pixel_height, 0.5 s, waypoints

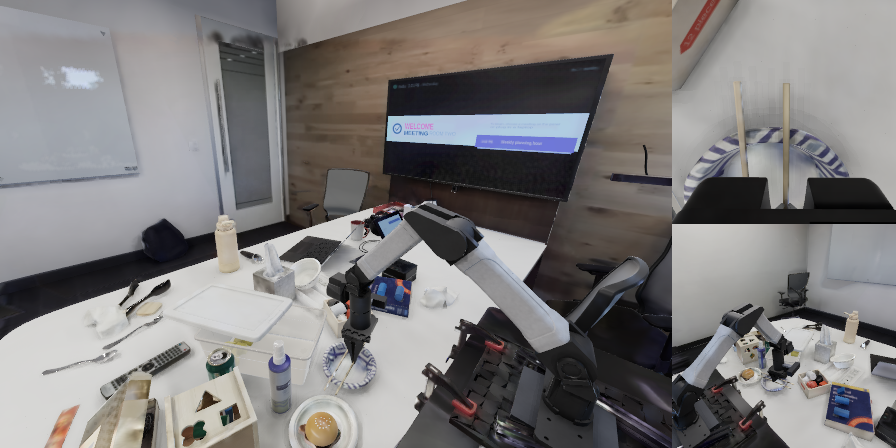R 65 594 573, 6 100 5, 89 -3 -46, 2. Camera 648, 1 34 94, 100 -3 0

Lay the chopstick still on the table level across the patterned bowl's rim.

R354359055501500501526
